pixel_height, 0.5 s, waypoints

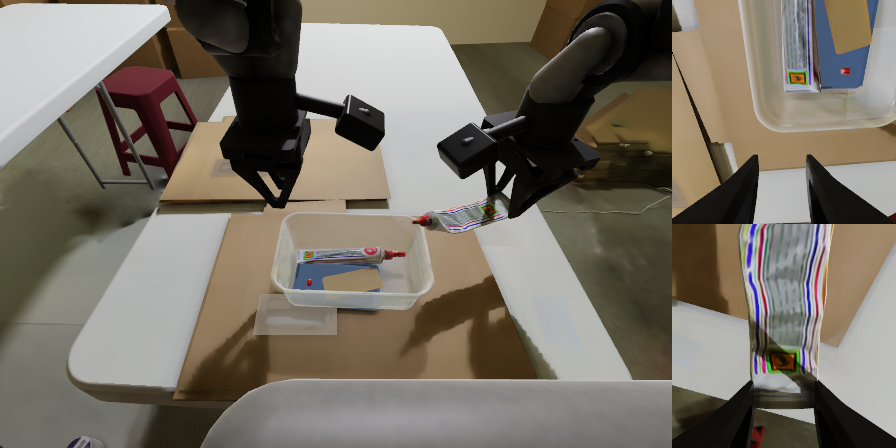R 211 274 301, 0 100 -1, -34 1 94, 36. L -62 250 289, 1 100 -1, -9 -1 -100, 30. Base. Camera 365, 1 73 69, 100 -1 0

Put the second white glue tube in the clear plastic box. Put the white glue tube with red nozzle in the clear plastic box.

R471215091500512500489 L233174126501498499499 B500500499
